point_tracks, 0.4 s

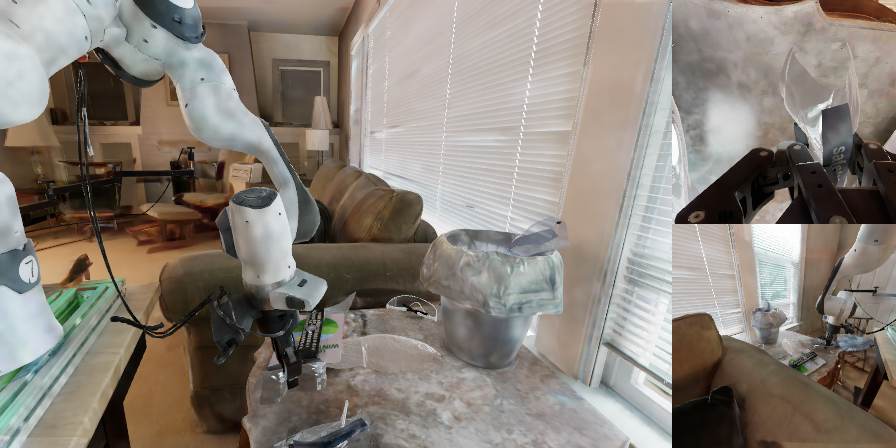R -86 279 606, 10 94 34, -42 -26 87, 29. Camera 483, 2 -97 -25
0: (278.8, 321.0, 0.565)
1: (293.5, 384.5, 0.584)
2: (285.5, 366.8, 0.627)

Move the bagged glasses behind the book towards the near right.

0: (286.6, 333.6, 0.569)
1: (300.1, 390.1, 0.601)
2: (296.7, 382.6, 0.618)
